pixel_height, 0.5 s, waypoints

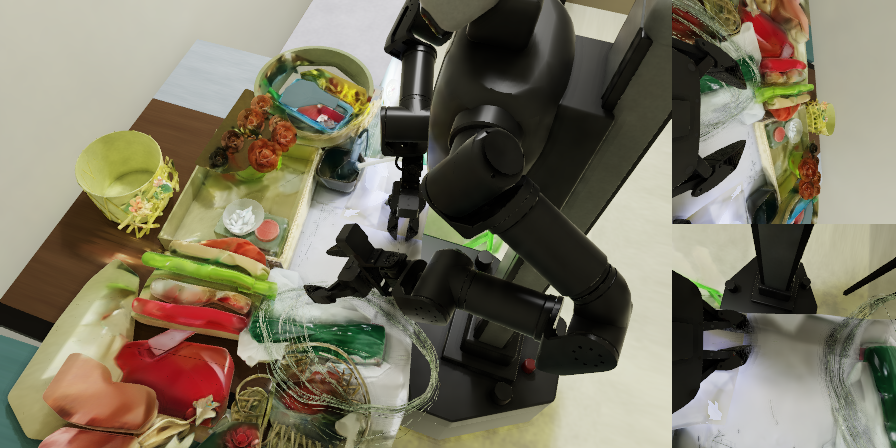R 168 1251 758, -3 97 -25, -99 0 15, 21. L -51 1091 577, -71 59 38, 48 1 87, 92. Camera 1264, 0 84 54, 100 0 0

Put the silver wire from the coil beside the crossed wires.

R401237012500499501479
